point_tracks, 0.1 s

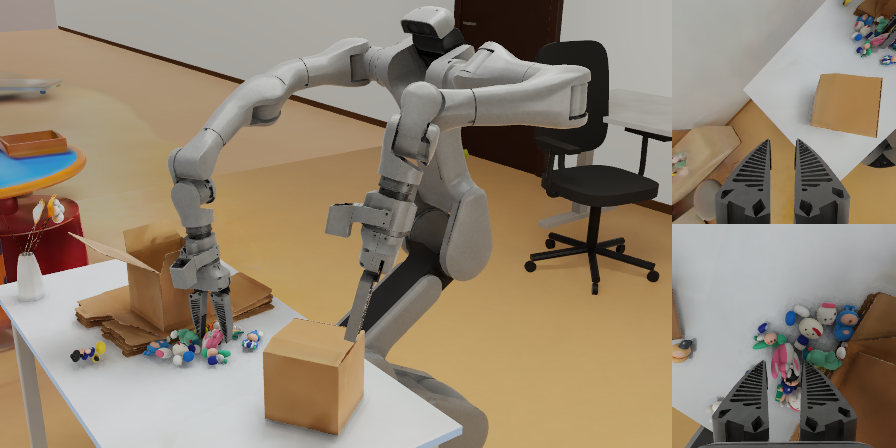R -279 253 1815, 10 95 28, -88 -5 46, 64. L 31 179 1351, -26 95 17, 16 -13 98, 45. Base. Camera 897, 0 -94 -34
0: (207.1, 285.4, 1.780)
1: (229.6, 336.1, 1.795)
2: (199.8, 332.0, 1.834)
10: (373.0, 262.5, 1.331)
11: (356.6, 323.9, 1.382)
12: (351.3, 333.6, 1.319)
base: (0.000, 0.000, 0.000)

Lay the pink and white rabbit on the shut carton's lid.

0: (207.4, 286.8, 1.781)
1: (230.0, 337.5, 1.795)
2: (200.0, 333.3, 1.835)
10: (373.0, 262.6, 1.331)
11: (356.6, 323.8, 1.383)
12: (351.3, 333.7, 1.318)
